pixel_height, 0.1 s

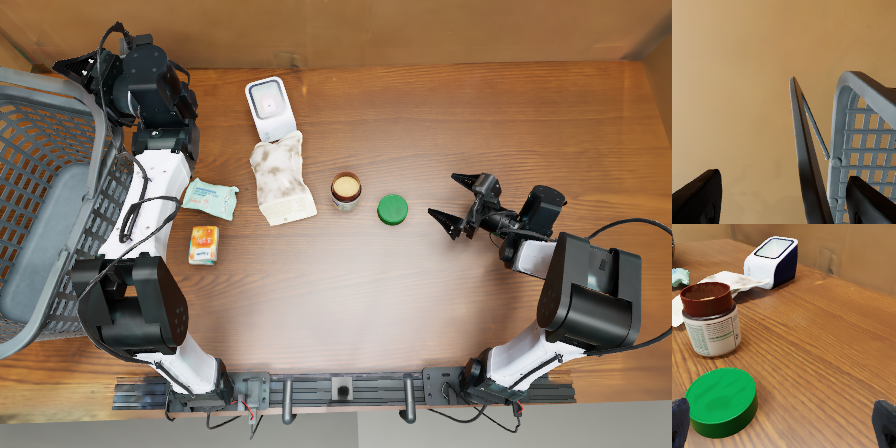R 225 808 325, -80 18 56, 58 2 82, 91. L -409 554 412, -97 -1 24, -1 100 0, 55. Camera 902, 0 95 31, 100 0 0

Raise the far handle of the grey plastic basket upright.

R446195094500500500501 L083089357498513500499
